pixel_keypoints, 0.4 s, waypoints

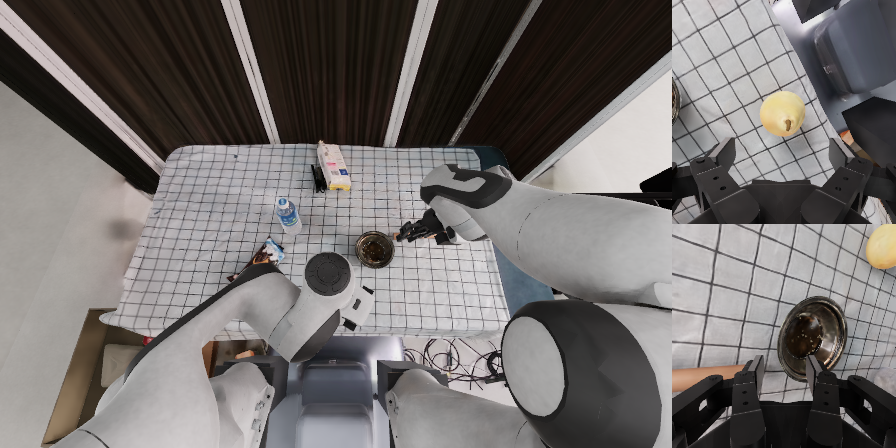R 220 43 806, -47 43 77, -87 -5 -50, 40. L -8 205 684, 1 40 91, -50 80 -35, 85. Camera 865, -1 -40 -91

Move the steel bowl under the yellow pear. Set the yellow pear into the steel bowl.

R581509578563532568549531570 L498613626
